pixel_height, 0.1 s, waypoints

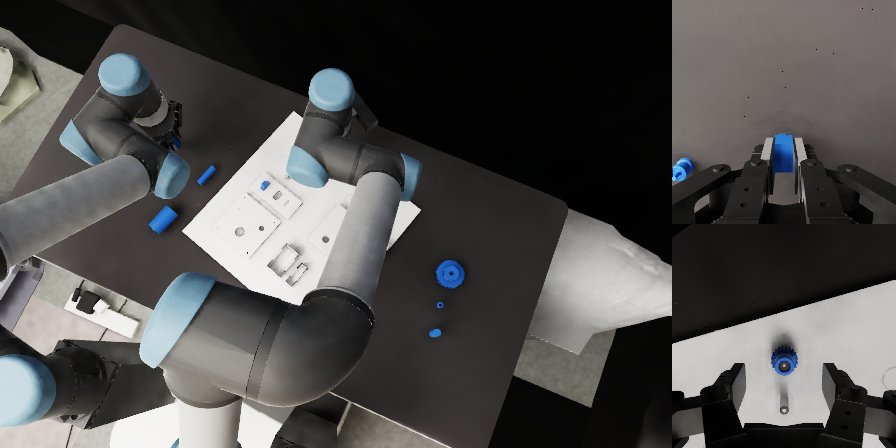R -6 1073 431, 0 100 0, 56 0 -83, 52. L -366 1082 464, 0 100 0, 39 0 92, 12. Camera 1130, 0 97 24, 100 0 0

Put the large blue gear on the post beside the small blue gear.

R369175057500500500501 L173141048500501500488
